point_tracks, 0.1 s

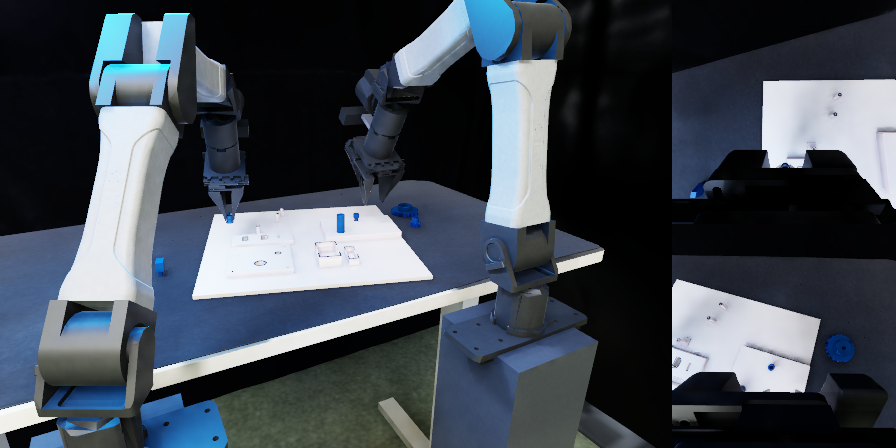R 78 -53 907, -21 65 73, 90 -15 40, 36. L -208 -19 867, -8 69 72, 99 -5 15, 10. Camera 344, -1 -94 -35
0: (392.4, 152.7, 0.820)
1: (362.1, 199.9, 0.896)
2: (386.3, 196.3, 0.919)
10: (222.4, 166.1, 0.780)
11: (236.8, 214.0, 0.870)
12: (220.8, 214.7, 0.865)

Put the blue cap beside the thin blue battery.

0: (385.7, 147.3, 0.817)
1: (355.5, 195.7, 0.891)
2: (379.3, 191.9, 0.915)
10: (201.1, 160.0, 0.761)
11: (215.0, 206.9, 0.854)
12: (204.2, 207.5, 0.850)
